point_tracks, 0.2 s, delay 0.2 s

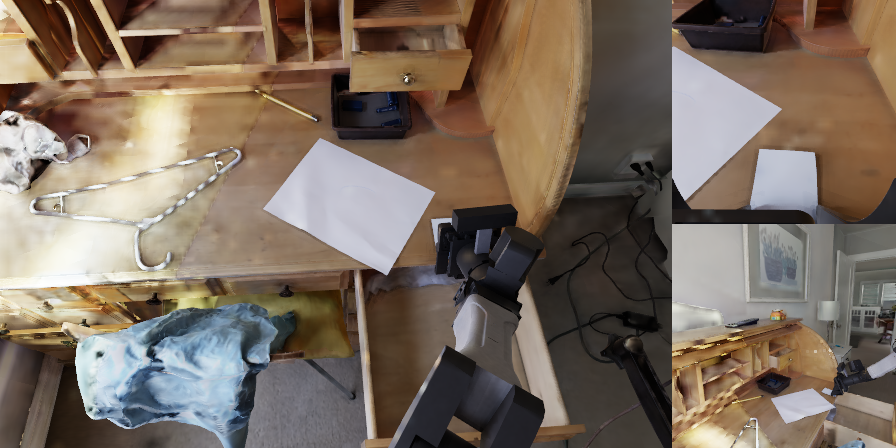R 220 44 808, -9 -52 85, 99 -10 5, 55. Camera 912, 0 -49 -87
0: (477.2, 288.8, 0.706)
1: (433.8, 249.5, 0.806)
2: (472.9, 245.5, 0.810)

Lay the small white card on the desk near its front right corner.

0: (476.4, 289.7, 0.707)
1: (428.4, 251.3, 0.808)
2: (477.4, 246.6, 0.812)
